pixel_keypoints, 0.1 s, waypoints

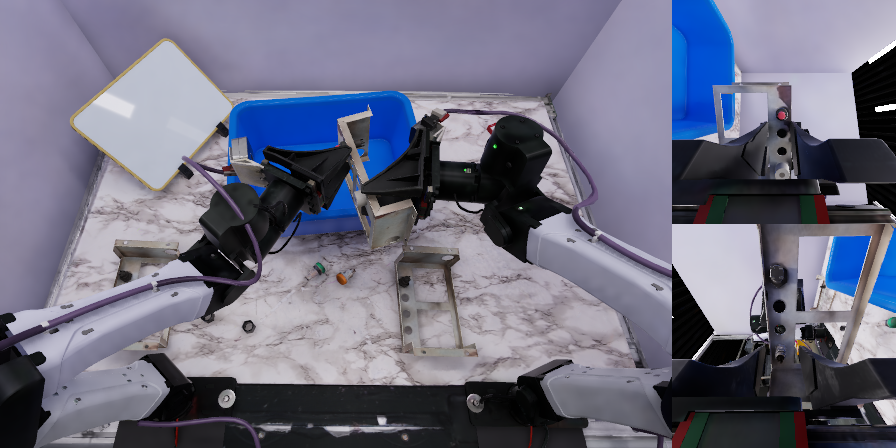R 52 -41 523, -99 -9 10, 5 44 89, 56. L 4 -97 553, 52 -78 35, -6 -44 -90, 37. Camera 715, 1 -47 -89

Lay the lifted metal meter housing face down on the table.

R621467503537433509535472501 L459496501503399530504410471
